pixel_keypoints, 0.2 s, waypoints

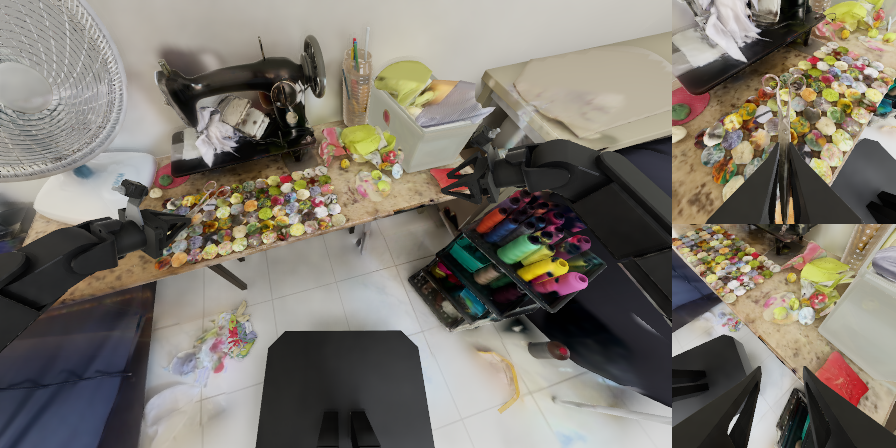R 258 -93 512, -65 5 76, 47 -76 44, 48. L -337 -7 500, 38 -29 88, 88 41 -25, 11. Base. Camera 500, 0 -50 -87

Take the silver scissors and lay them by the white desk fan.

R680422500610456499618423504 L271528483341498495333493487 B500500500
